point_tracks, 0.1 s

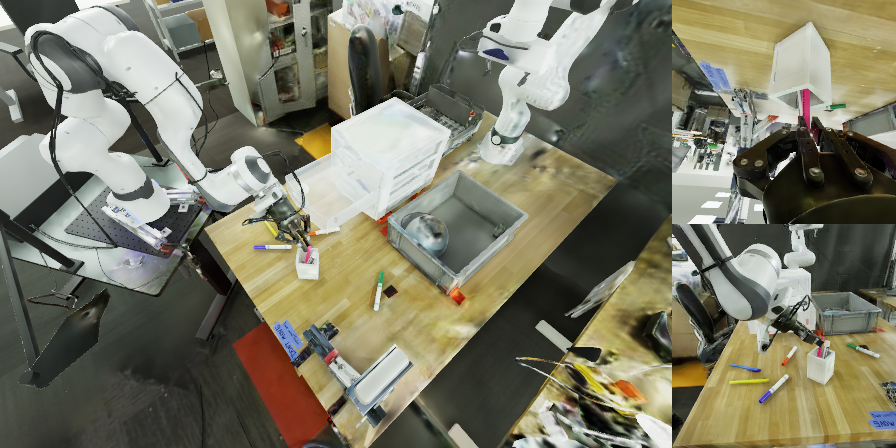R -94 72 924, 53 82 20, 67 -56 48, 9. Camera 924, 0 -59 -81
0: (284.6, 215.3, 0.900)
1: (302.8, 249.5, 0.917)
2: (309.5, 244.0, 0.931)

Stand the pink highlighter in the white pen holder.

0: (284.6, 215.2, 0.900)
1: (303.6, 248.8, 0.919)
2: (308.7, 244.6, 0.929)
